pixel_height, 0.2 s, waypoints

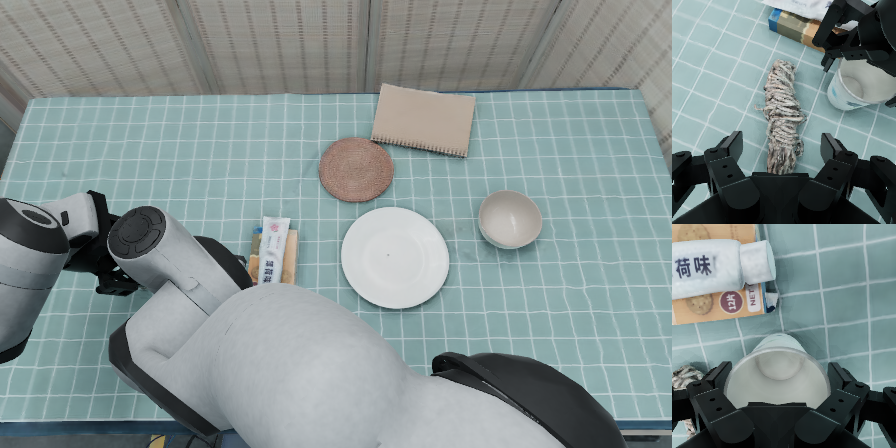R -233 809 198, 0 100 -1, -16 -1 -99, 85. L -347 753 262, 39 91 15, 35 0 -94, 72. Camera 860, -2 92 40, 100 2 0

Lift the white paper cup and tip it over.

R213303045500500500479 L142259107500500500501
